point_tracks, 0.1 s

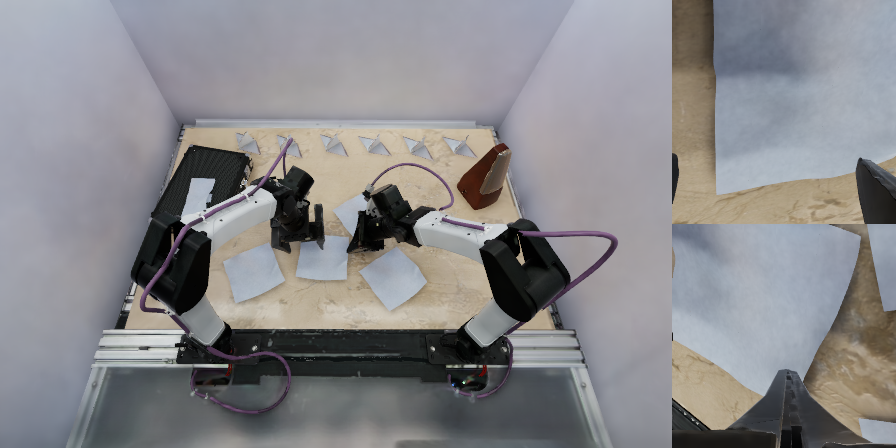R 40 65 876, -61 18 77, 79 20 58, 0. L -87 59 870, 19 37 91, 98 -14 -15, 86. Camera 856, 0 -48 -88
0: (382.4, 241.8, 0.784)
1: (347.9, 247.4, 0.870)
2: (353.5, 248.5, 0.882)
10: (289.8, 230.4, 0.760)
11: (323.0, 243.4, 0.862)
12: (285.3, 248.3, 0.878)

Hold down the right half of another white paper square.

0: (380.8, 242.8, 0.789)
1: (346.3, 248.1, 0.875)
2: (351.8, 249.5, 0.887)
10: (291.4, 230.5, 0.768)
11: (323.6, 245.4, 0.869)
12: (285.6, 248.9, 0.884)
